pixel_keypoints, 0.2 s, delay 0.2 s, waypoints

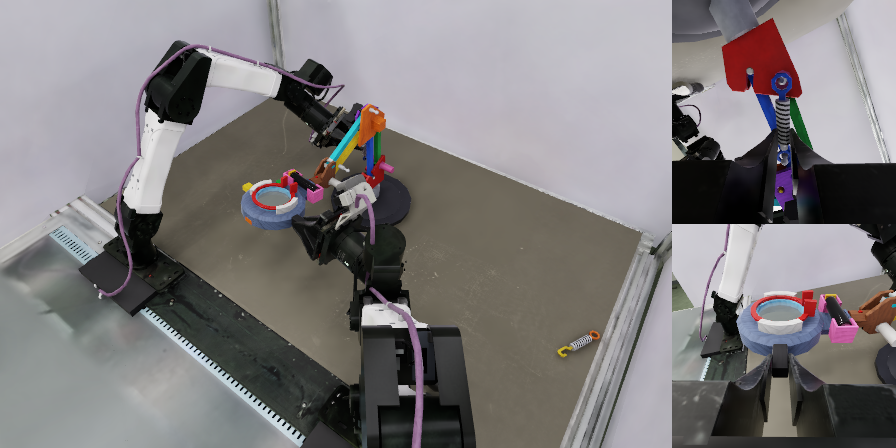R -57 -2 776, -69 -60 41, 70 -40 59, 16. L 54 -181 1014, 78 62 10, 60 -78 18, 12. Camera 776, -1 -68 -73

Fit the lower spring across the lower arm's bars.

R516563500463502506472495494 L483333505526377502521387504
